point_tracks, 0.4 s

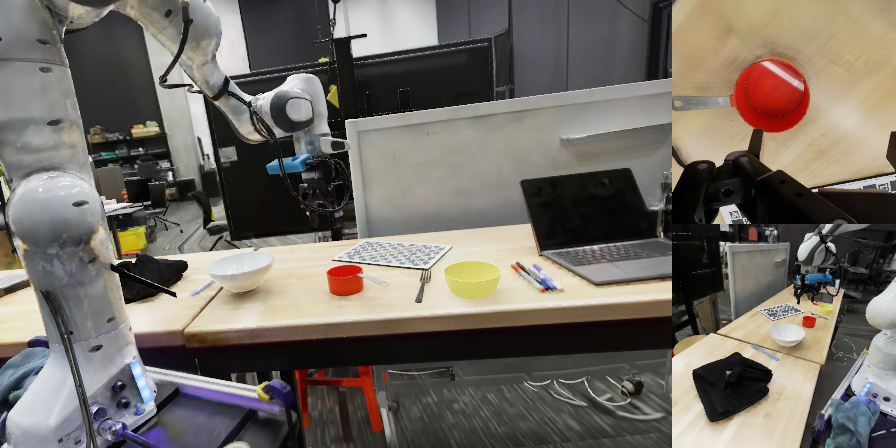R -24 6 942, 15 97 18, -63 -5 77, 89. Camera 367, -12 -97 -23
0: (318.5, 177.4, 0.920)
1: (340.7, 227.9, 0.900)
2: (313.1, 225.4, 0.985)

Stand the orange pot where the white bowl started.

done
